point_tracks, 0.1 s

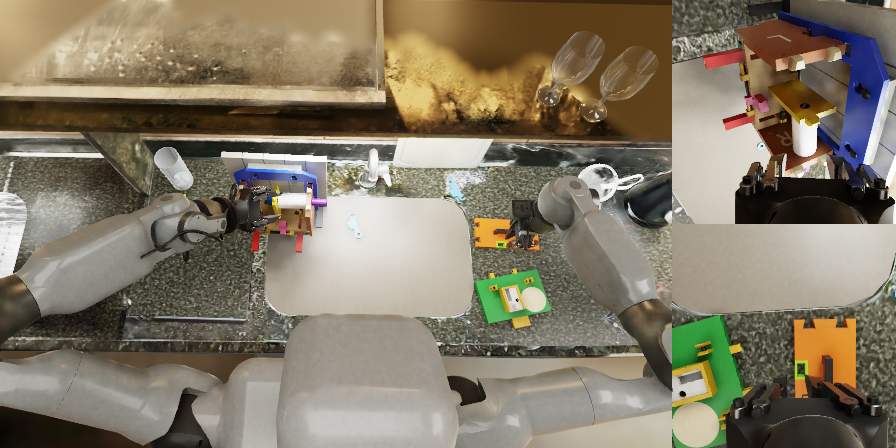R 455 48 1208, -2 33 94, 5 -94 33, 22. L -132 -42 1040, 51 -13 85, 5 -98 -18, 47. Camera 1217, 1 -33 -94
0: (526.7, 227.6, 1.095)
1: (508.6, 249.9, 1.201)
2: (507.4, 234.5, 1.215)
10: (242.3, 211.1, 0.938)
11: (278.6, 190.8, 1.034)
12: (277.7, 219.8, 1.046)

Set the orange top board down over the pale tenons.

0: (526.1, 223.8, 1.102)
1: (508.1, 245.6, 1.209)
2: (507.0, 232.3, 1.222)
10: (242.3, 211.2, 0.937)
11: (278.6, 191.1, 1.034)
12: (277.8, 219.6, 1.046)
